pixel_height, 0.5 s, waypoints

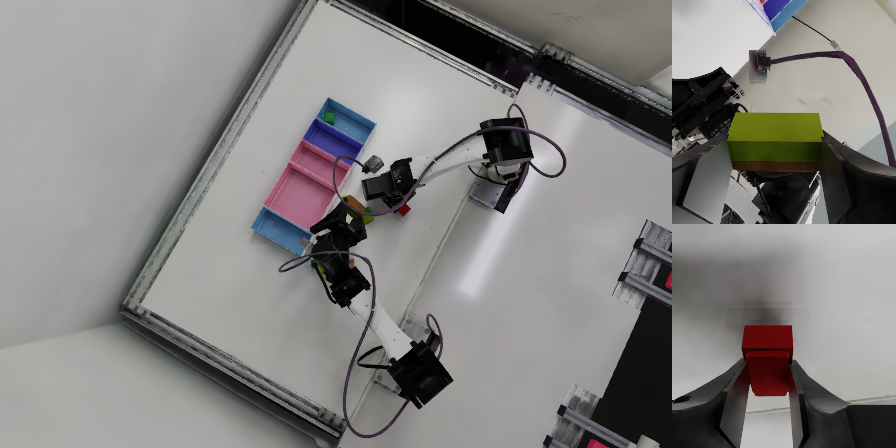R 184 1296 215, -2 100 1, 72 1 69, 31. L 37 1146 173, 3 50 86, -61 -68 41, 63. Camera 1336, 0 99 12, 100 0 0

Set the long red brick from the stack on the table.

R400204035499503495489 L350210189500500500488
